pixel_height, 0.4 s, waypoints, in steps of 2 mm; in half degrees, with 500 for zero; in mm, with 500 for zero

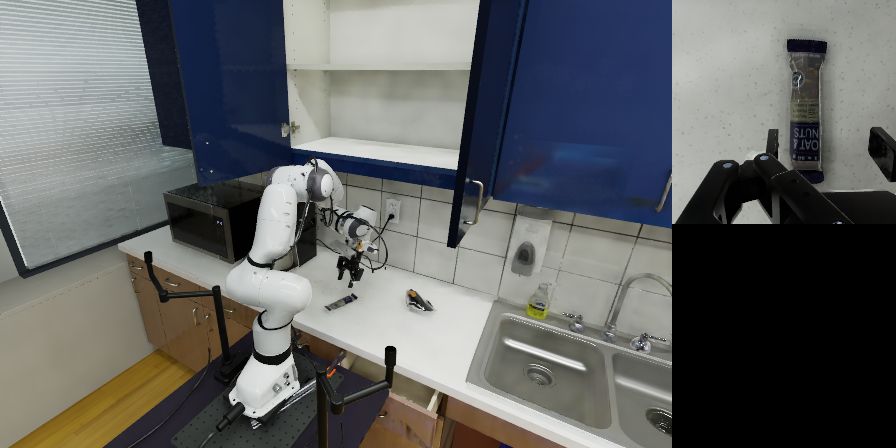R 39 844 1330, -28 95 -14, -61 -6 79, 69. Camera 1138, 0 39 92, 100 0 0

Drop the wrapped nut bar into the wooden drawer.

R347284140491502500499
